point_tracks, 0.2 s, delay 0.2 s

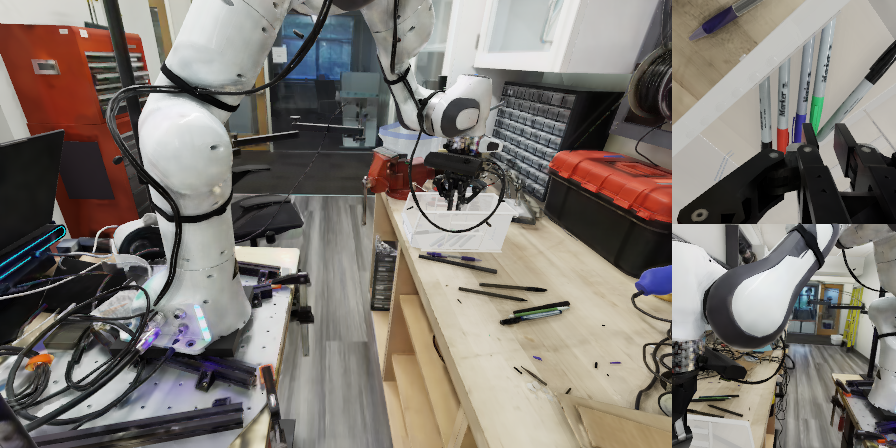R 333 -42 919, 4 86 50, -74 -31 60, 20. Camera 469, 2 -89 -45
0: (460.5, 168.8, 0.859)
1: (460.7, 211.1, 0.907)
2: (447.3, 207.1, 0.931)

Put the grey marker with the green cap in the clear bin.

0: (471.8, 126.4, 0.806)
1: (476.3, 176.0, 0.844)
2: (448.6, 167.8, 0.893)
